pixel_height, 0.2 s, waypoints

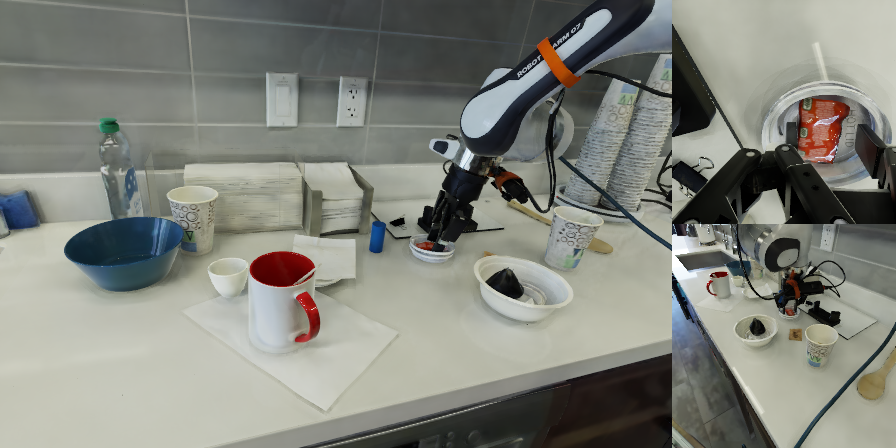R 235 366 697, -20 98 2, -4 2 -100, 44. Camera 395, 3 44 90, 100 -8 0

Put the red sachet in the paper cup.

R434244023500498500499
